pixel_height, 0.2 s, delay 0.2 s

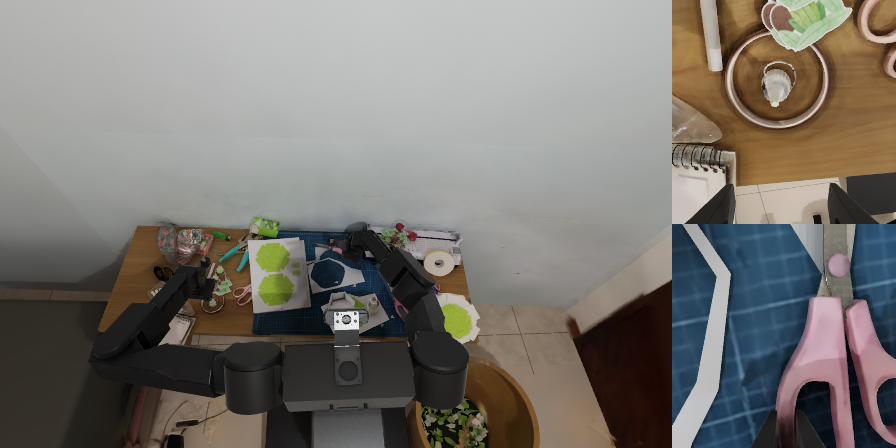R 73 1335 778, -22 95 22, 20 -18 96, 9. L -436 1237 544, 0 100 1, 99 0 -13, 45. Camera 1354, 2 82 57, 100 -2 0

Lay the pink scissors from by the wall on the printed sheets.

R348252041500500500491 L204297116500500500501
